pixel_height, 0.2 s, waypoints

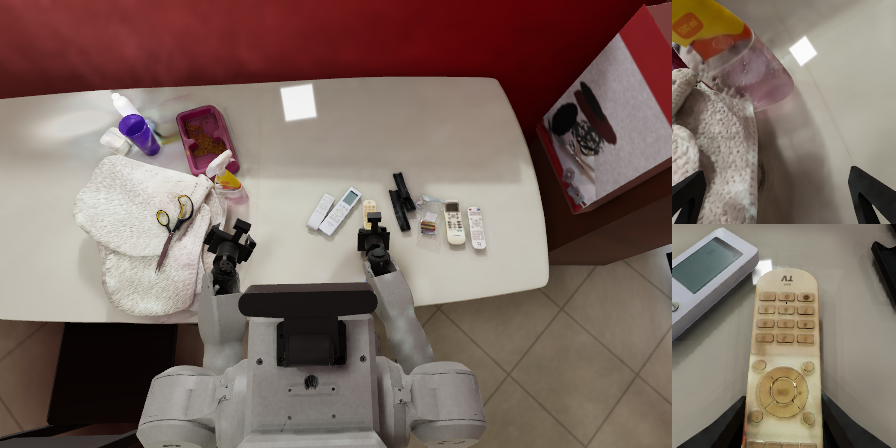R 134 1288 412, -3 68 74, 100 0 4, 44. L -293 1154 356, -5 62 78, 86 43 -29, 89. Camera 1302, 1 95 31, 100 -1 0

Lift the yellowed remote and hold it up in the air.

R370224064501501500456 L233232148500500500499
